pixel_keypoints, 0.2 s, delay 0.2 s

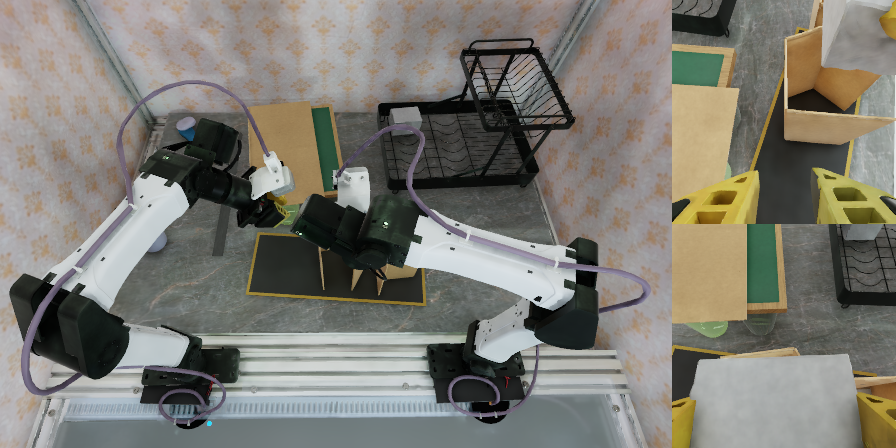R 25 -16 691, -6 -28 96, 100 -9 3, 79. L -106 -31 736, 68 23 69, 22 84 -50, 30. Camera 854, 0 -49 -87

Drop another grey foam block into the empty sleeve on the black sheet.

R512519540481496533529489535 L394450500449494498445460502
